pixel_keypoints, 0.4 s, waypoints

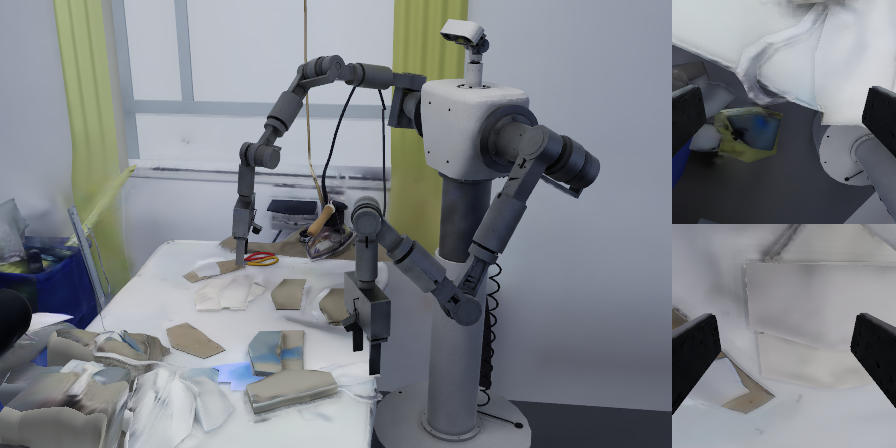R -279 93 1999, -10 94 34, 0 34 -94, 75. L 66 292 1486, 1 94 34, -31 -32 89, 94. Camera 872, 0 -94 -34

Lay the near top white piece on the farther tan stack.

R410499519408549512405562525 L531626501522680501540719501
